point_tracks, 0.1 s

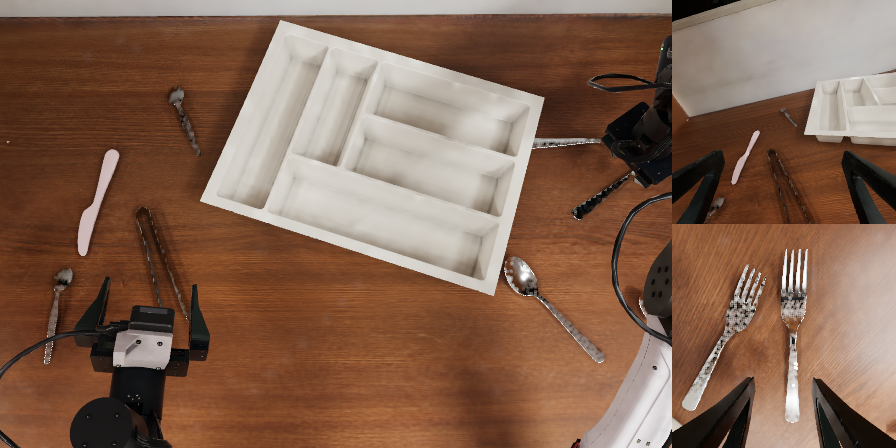R 430 -87 936, 12 26 96, 56 78 -28, 45. L -215 79 743, -1 -89 46, 97 11 22, 94. Camera 903, 2 -34 -94
0: (659.6, 131.5, 0.821)
1: (614.9, 147.7, 0.945)
2: (645.3, 181.1, 0.927)
10: (136.9, 396.6, 0.688)
11: (200.8, 296.1, 0.756)
12: (99.3, 287.9, 0.730)

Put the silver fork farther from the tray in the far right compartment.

0: (660.3, 132.7, 0.823)
1: (615.7, 149.1, 0.947)
2: (645.6, 182.0, 0.929)
10: (136.9, 396.6, 0.688)
11: (200.8, 296.0, 0.756)
12: (99.3, 287.9, 0.730)
